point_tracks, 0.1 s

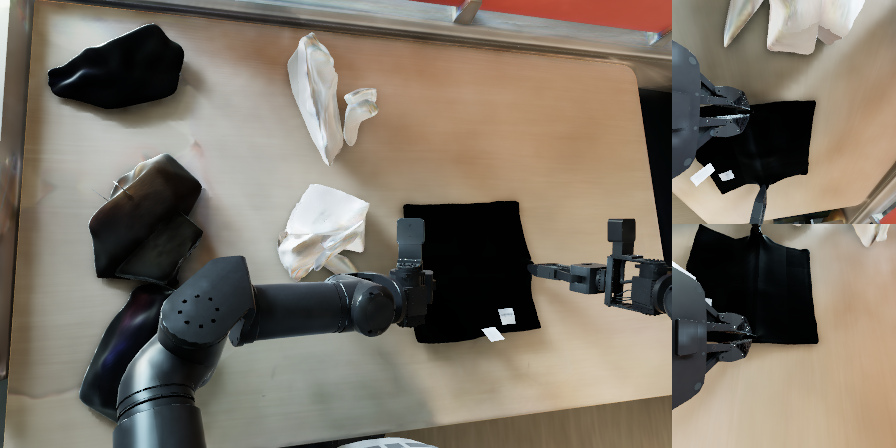R 468 103 1012, -44 -7 90, 90 -2 44, 9. L 174 108 937, 24 -5 97, 97 2 -24, 9. Camera 919, 24 -15 -96
0: (582.3, 276.5, 0.904)
1: (529.6, 268.0, 1.006)
2: (538.1, 267.2, 1.018)
10: (411.8, 283.8, 0.821)
11: (422.2, 273.8, 0.934)
12: (408.9, 273.1, 0.940)

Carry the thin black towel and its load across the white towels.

0: (581.1, 277.0, 0.910)
1: (530.4, 268.5, 1.014)
2: (536.3, 268.0, 1.023)
10: (409.8, 284.5, 0.827)
11: (418.2, 274.2, 0.941)
12: (409.0, 273.8, 0.946)
